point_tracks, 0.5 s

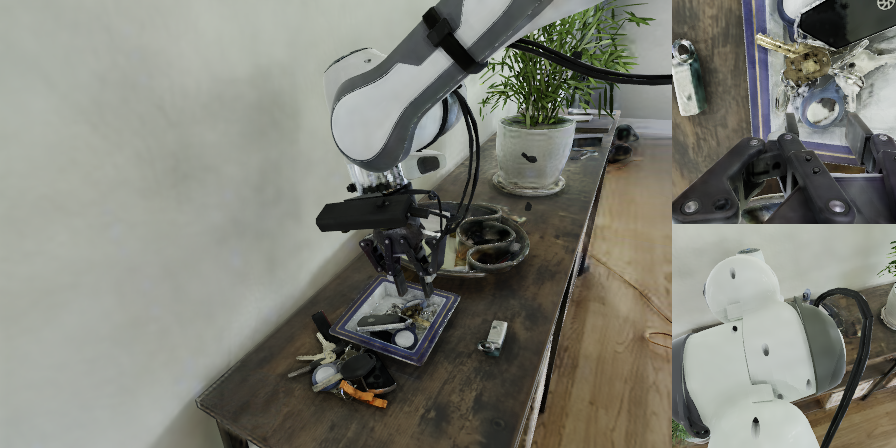R 121 100 643, 31 91 29, -77 5 64, 41. Camera 427, -8 -89 -45
0: (393.7, 217.8, 0.608)
1: (432.6, 289.7, 0.623)
2: (397.3, 287.9, 0.662)

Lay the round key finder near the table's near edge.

0: (396.0, 227.5, 0.612)
1: (432.3, 299.2, 0.630)
2: (397.2, 296.0, 0.668)
